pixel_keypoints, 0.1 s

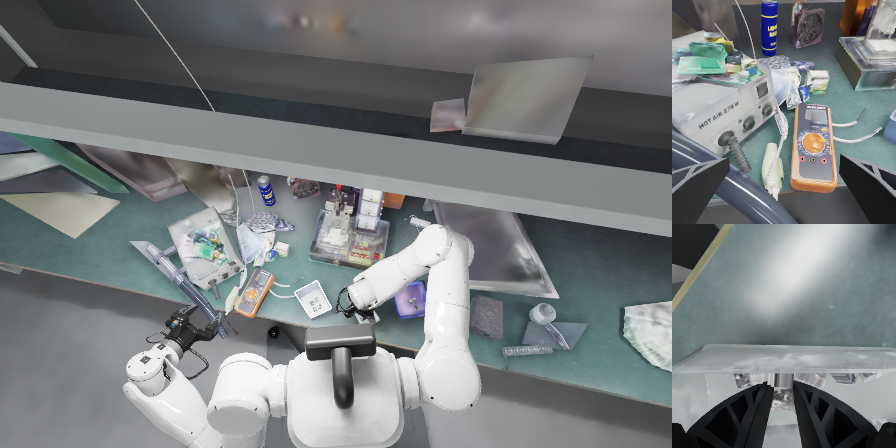R 106 327 1251, 2 49 87, -46 -77 44, 14. L -413 281 1070, 25 -40 88, 96 24 -17, 90. Camera 1273, -2 -49 -87

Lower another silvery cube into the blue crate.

R530614489530633492527625488
